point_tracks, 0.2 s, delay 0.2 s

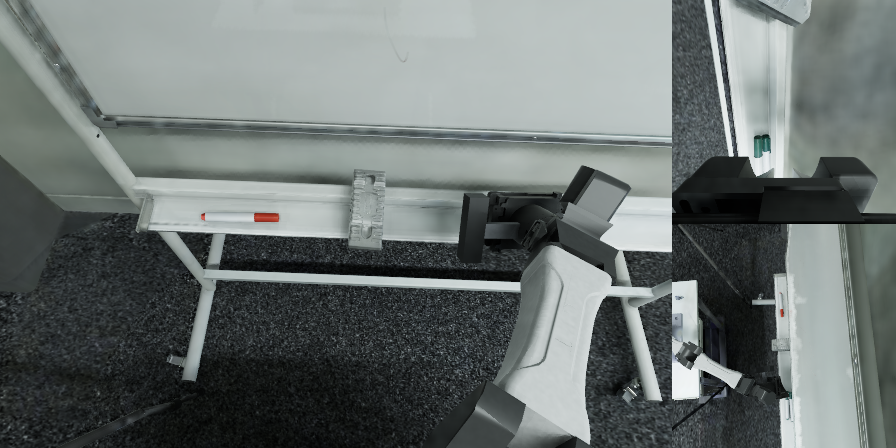R 306 -27 680, -4 -31 95, 2 -95 -31, 27. Camera 695, 1 -45 -89
0: (572.1, 231.7, 0.566)
1: (527.3, 221.1, 0.687)
2: (532.0, 192.4, 0.673)

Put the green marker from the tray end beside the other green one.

0: (587.7, 259.4, 0.487)
1: (533.3, 257.6, 0.615)
2: (544.2, 193.6, 0.586)
